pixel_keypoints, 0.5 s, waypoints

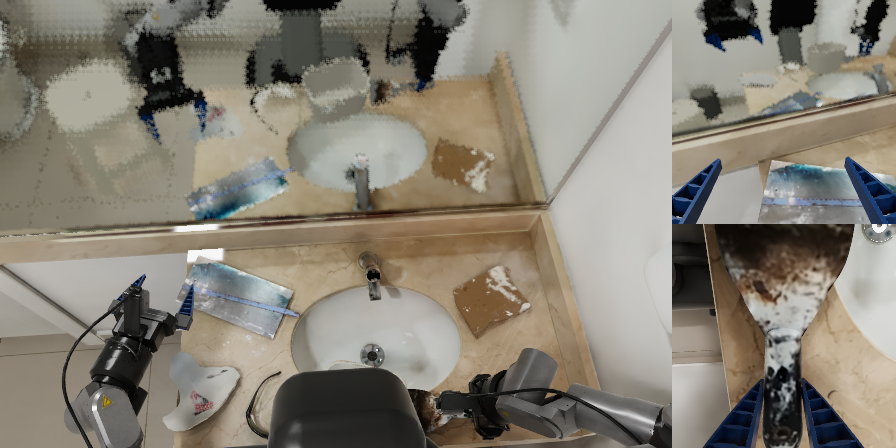R 299 404 1158, -11 46 88, -4 -89 46, 31. L -352 128 1113, 20 -72 66, 98 19 -9, 101. Camera 1259, -1 -46 -89

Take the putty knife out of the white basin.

R651776518632797522631782510
